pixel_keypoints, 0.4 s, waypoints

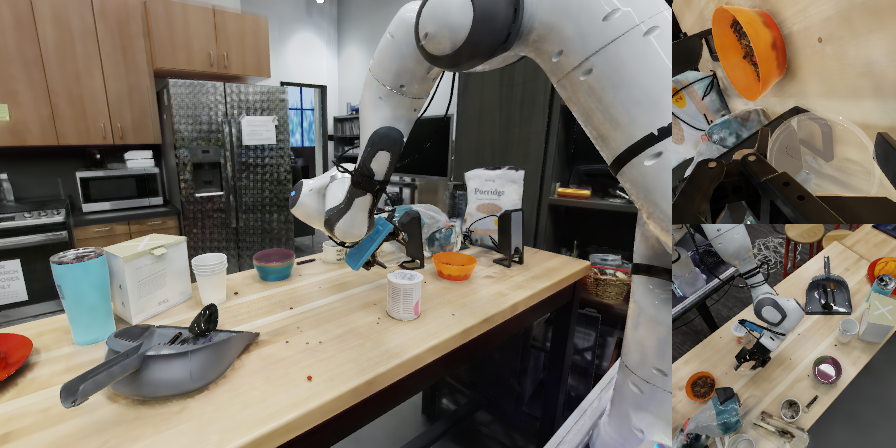R 157 84 941, 73 44 52, -60 77 20, 78. Camera 385, -2 -97 -24

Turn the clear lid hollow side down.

R528520491570549467548548515
